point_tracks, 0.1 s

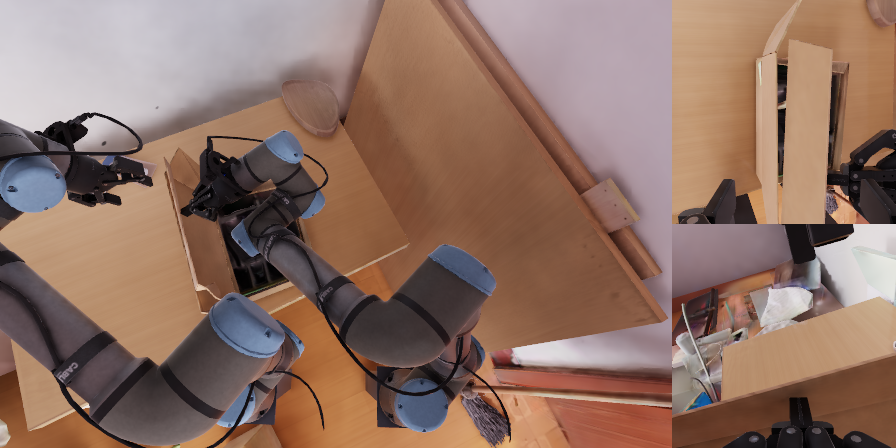R -358 -31 903, -85 42 32, -22 -83 52, 1. L -443 -71 830, 33 19 93, 87 -44 -22, 88. Camera 1986, 1 -33 -94
0: (224.6, 188.6, 0.864)
1: (187.3, 214.8, 0.898)
2: (187.2, 207.8, 0.908)
10: (84.5, 175.3, 0.719)
11: (154.5, 180.8, 0.819)
12: (117.8, 203.0, 0.842)

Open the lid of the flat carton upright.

0: (223.0, 189.1, 0.865)
1: (185.8, 215.2, 0.899)
2: (185.7, 208.3, 0.909)
10: (84.5, 175.4, 0.719)
11: (154.5, 180.8, 0.819)
12: (117.8, 203.0, 0.842)
